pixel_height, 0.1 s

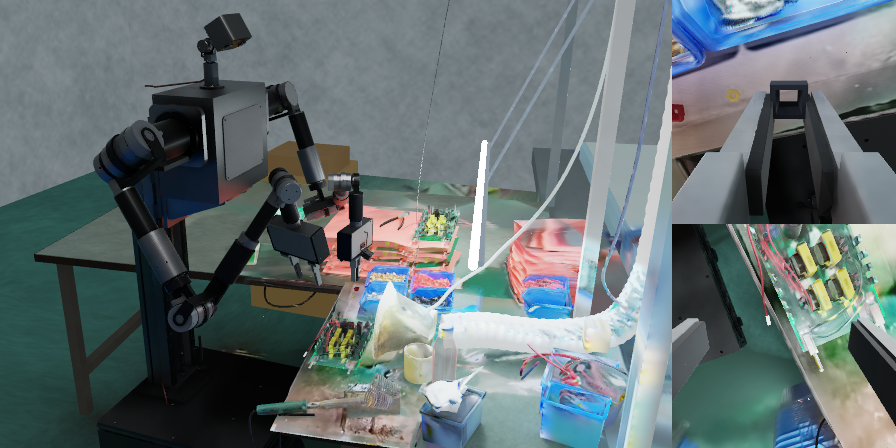R -69 704 1542, 20 95 24, 77 -1 -64, 58. L 57 827 1816, 0 100 0, -45 0 -89, 12. Camera 924, 0 34 94, 100 0 0

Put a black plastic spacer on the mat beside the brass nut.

R310276221499500500501 L349287058499500501495
